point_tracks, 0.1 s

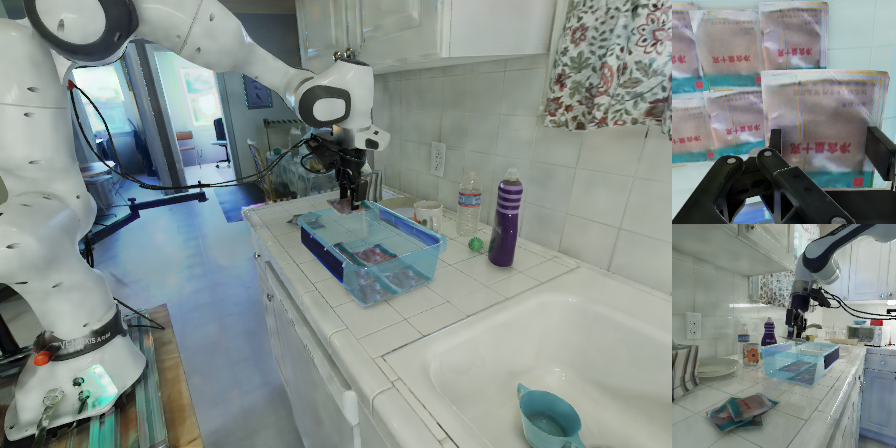R 35 -57 880, -1 82 57, -41 -53 75, 64. Camera 438, -7 -92 -38
0: (350.7, 161.2, 0.811)
1: (356.3, 210.6, 0.848)
2: (342.4, 195.5, 0.911)

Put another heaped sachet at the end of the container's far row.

0: (360.3, 176.7, 0.835)
1: (364.0, 222.7, 0.880)
2: (350.6, 208.6, 0.933)
